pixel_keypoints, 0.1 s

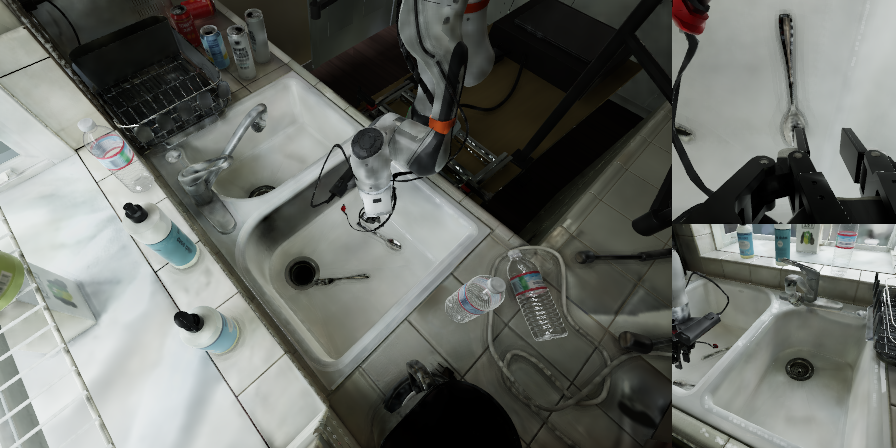R 134 -25 940, 20 42 89, 65 -73 20, 30. Camera 723, 0 -46 -89

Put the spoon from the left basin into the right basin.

R536473539536512532546490534
